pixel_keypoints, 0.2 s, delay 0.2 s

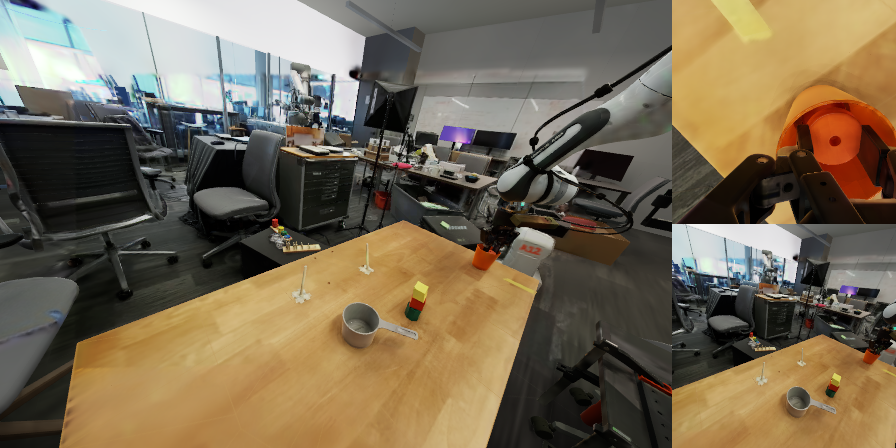R 585 101 793, -11 90 43, -99 -6 -11, 36. Camera 452, 12 -89 -44

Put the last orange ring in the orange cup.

R665498514659540515642539512
